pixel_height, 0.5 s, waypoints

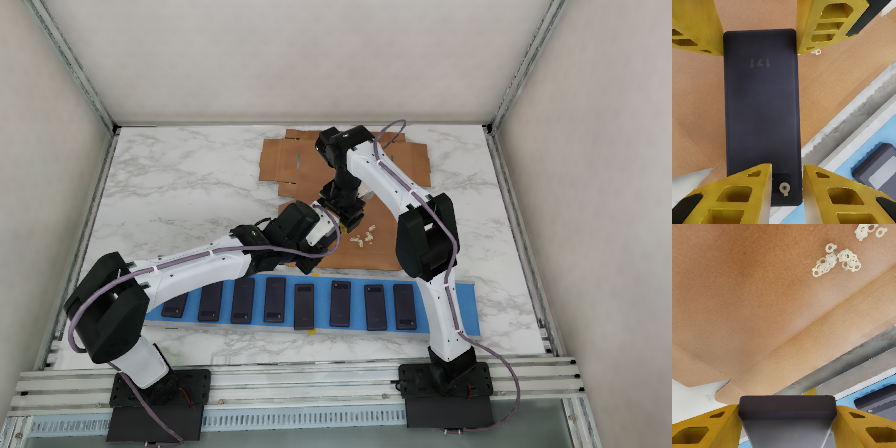R 31 869 505, -12 98 -17, 75 -2 -66, 45. L -13 856 434, 43 79 44, 71 0 -70, 15. Camera 977, 3 87 50, 100 -4 0

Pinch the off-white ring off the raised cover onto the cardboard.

R336223108500500500455 L314251108498500502499
